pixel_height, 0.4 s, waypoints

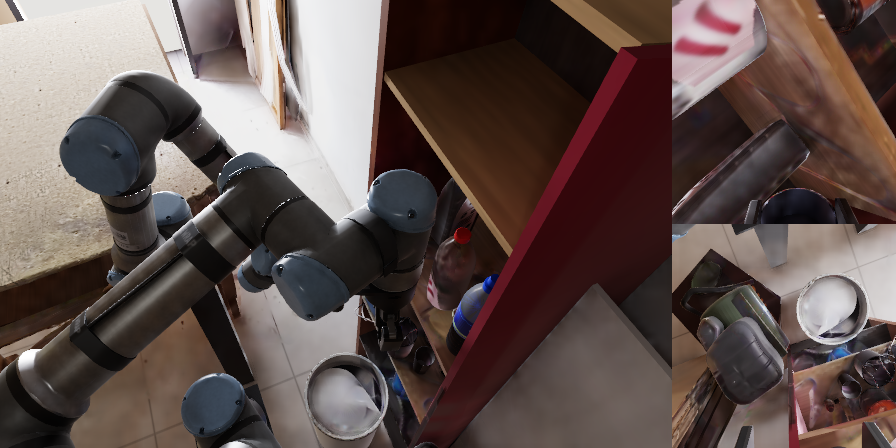R 71 696 327, 0 100 0, -5 0 100, 63. L 104 895 618, 78 47 41, -61 70 37, 44. Camera 1194, 0 80 60, 100 0 0

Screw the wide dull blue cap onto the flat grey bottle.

R382323498500500500501 L389229378531535474460
